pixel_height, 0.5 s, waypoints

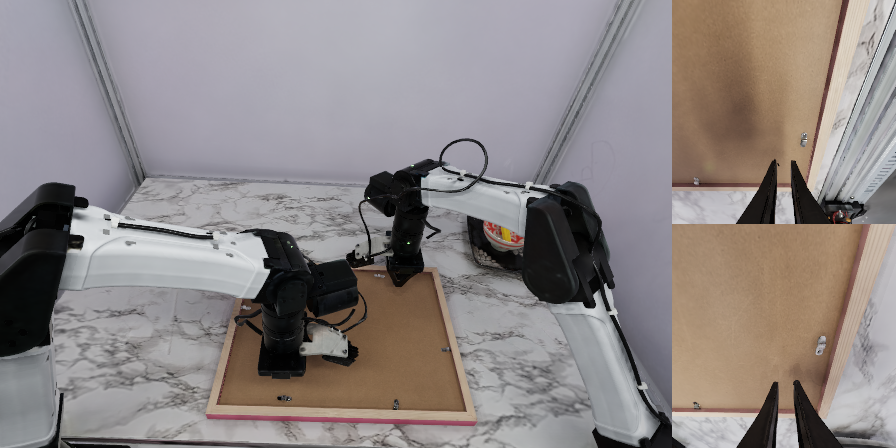R 157 592 520, 2 100 -3, 3 3 100, 16. L -58 578 307, -3 100 0, 2 0 -100, 15. Camera 640, 3 65 76, 100 -4 0

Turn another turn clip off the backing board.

R422289088509553504499 L258323091501449495504
